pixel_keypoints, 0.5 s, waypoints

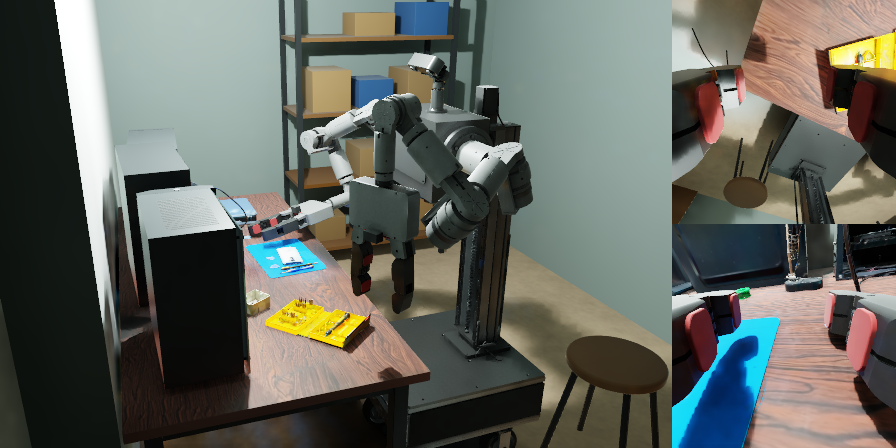R -288 31 2278, -84 34 -43, -50 -14 86, 106. L 110 178 1489, 0 93 36, -68 -26 69, 106. Camera 852, 0 -94 -34

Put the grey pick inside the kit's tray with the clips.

R450497499429517499416510499 L546541500528597498563621502
